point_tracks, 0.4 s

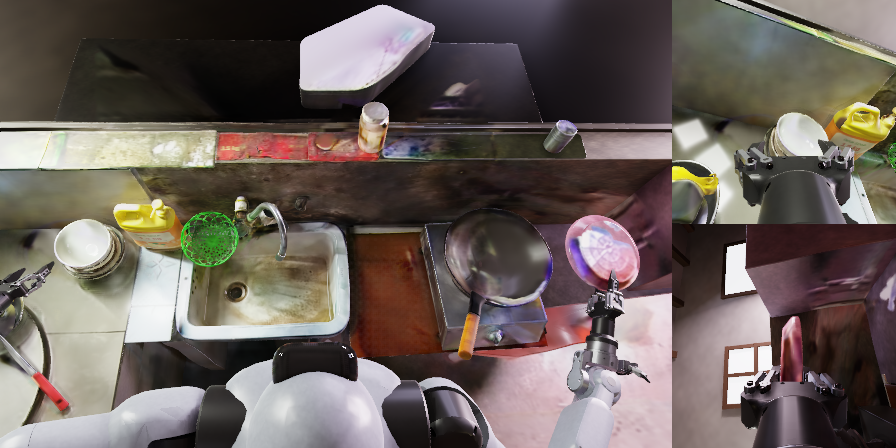R 714 132 1103, 31 -88 35, -16 32 94, 32. L -754 107 1064, 8 -51 86, 96 -21 -20, 90. Camera 1240, 5 -44 -90
0: (603.9, 318.4, 1.061)
1: (615.7, 272.4, 1.079)
2: (600.6, 276.4, 1.127)
10: (2.3, 297.4, 0.961)
11: (55.9, 262.3, 1.053)
12: (20.8, 270.3, 1.076)

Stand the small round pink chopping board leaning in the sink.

0: (579.5, 305.8, 1.029)
1: (573.0, 258.6, 1.073)
2: (568.5, 261.4, 1.091)
10: (2.3, 297.3, 0.961)
11: (55.9, 262.2, 1.053)
12: (20.7, 270.3, 1.076)
